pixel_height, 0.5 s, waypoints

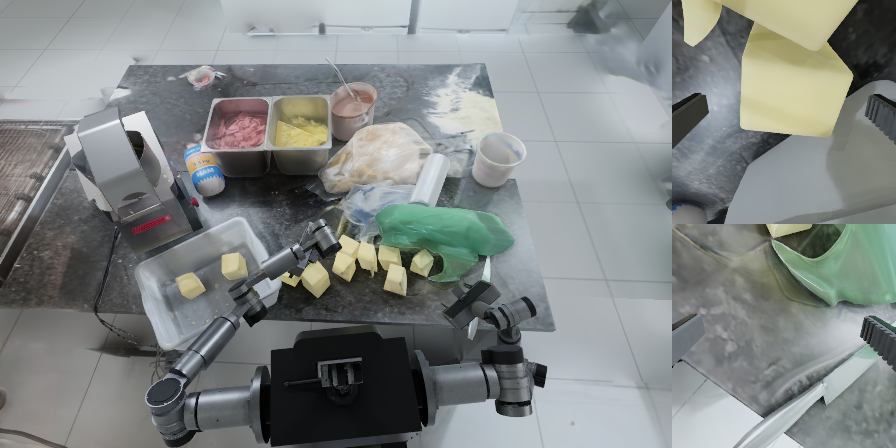R 358 1197 500, -6 83 56, 77 -31 55, 92. L -175 1198 626, -32 94 10, -30 0 -96, 91. Camera 1313, -2 83 55, 100 3 0

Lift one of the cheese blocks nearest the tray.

R455296117 L297273056499504500501
